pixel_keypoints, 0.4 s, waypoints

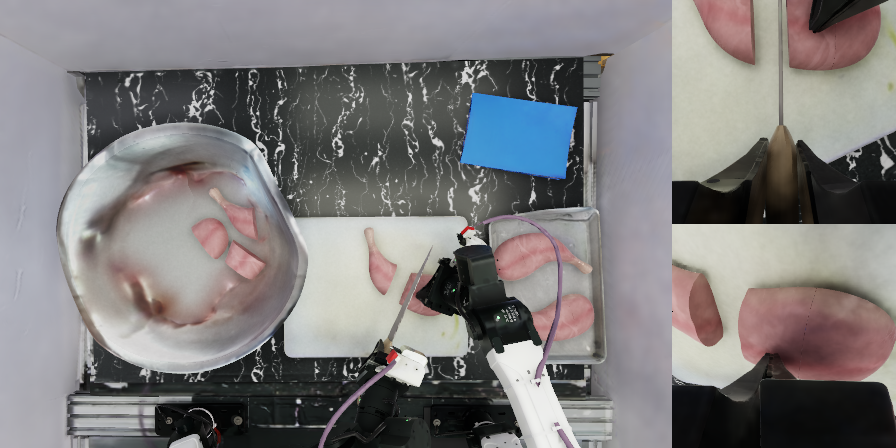R 181 143 797, -28 -12 95, 89 35 30, 0. L 97 240 741, 32 -68 66, 91 41 -2, 20. Camera 852, -1 2 -100

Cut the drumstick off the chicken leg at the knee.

L498833489521737491512730490
